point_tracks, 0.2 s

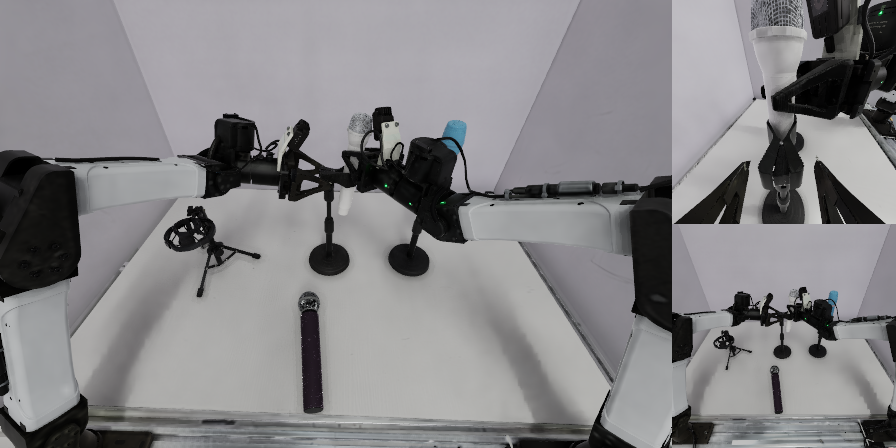R 36 -145 595, -60 -55 57, -78 29 -55, 34. L -31 -102 611, 96 5 27, 17 65 -74, 66. Camera 592, 1 -76 -65
0: (394.8, 181.3, 0.526)
1: (362.7, 152.5, 0.610)
2: (343.3, 156.5, 0.580)
10: (263.8, 171.0, 0.578)
11: (324.3, 187.8, 0.579)
12: (318.9, 166.3, 0.642)

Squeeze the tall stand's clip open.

0: (394.8, 181.3, 0.526)
1: (356.8, 153.7, 0.600)
2: (349.6, 155.2, 0.589)
10: (264.6, 169.9, 0.577)
11: (325.4, 186.8, 0.576)
12: (319.6, 165.3, 0.642)
